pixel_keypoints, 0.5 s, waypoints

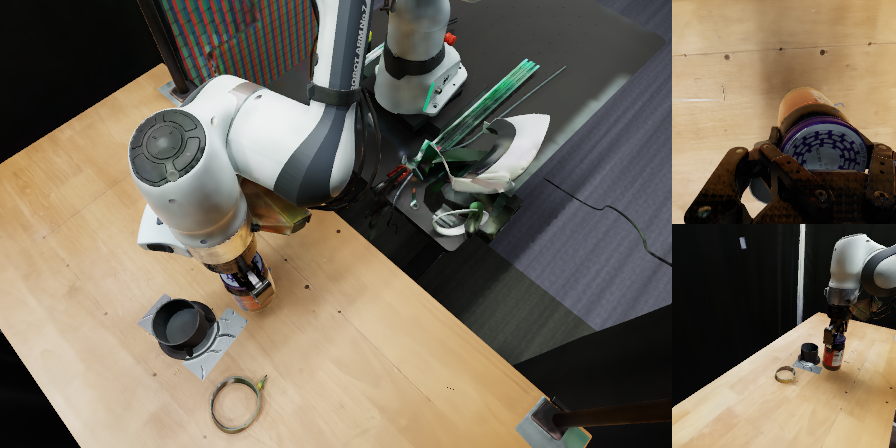R -142 82 674, 0 44 90, 66 67 -33, 71. Camera 785, 1 -45 -89

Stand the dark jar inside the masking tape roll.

R375716366371731364393775380
